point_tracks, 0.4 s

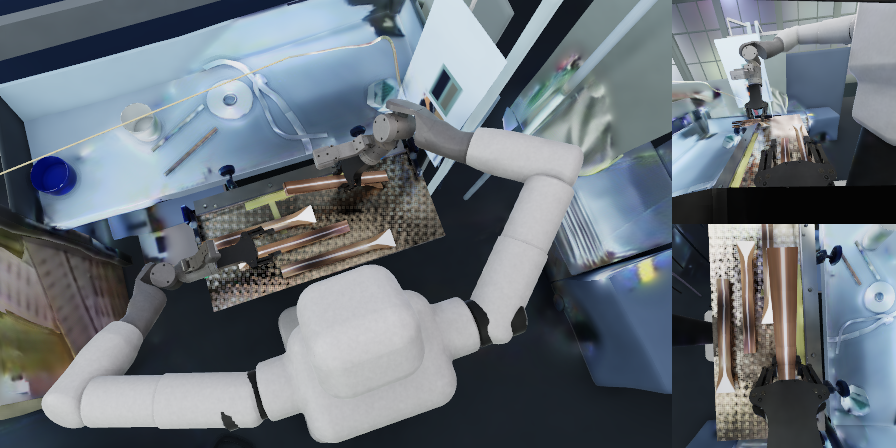R 10 -112 1181, -46 36 81, -32 -92 23, 32. L -150 44 1088, 95 -31 9, 32 92 -23, 49. Camera 1229, 1 -25 -97
0: (363.2, 158.3, 1.083)
1: (343.0, 189.6, 1.175)
2: (336.6, 171.6, 1.187)
10: (224.4, 258.4, 1.078)
11: (277.4, 256.2, 1.080)
12: (269.0, 229.2, 1.096)

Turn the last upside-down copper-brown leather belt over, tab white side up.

0: (367.3, 166.3, 1.058)
1: (335.9, 192.6, 1.136)
2: (333.3, 185.4, 1.141)
10: (238.3, 254.9, 1.079)
11: (291.1, 253.1, 1.081)
12: (282.8, 226.0, 1.097)
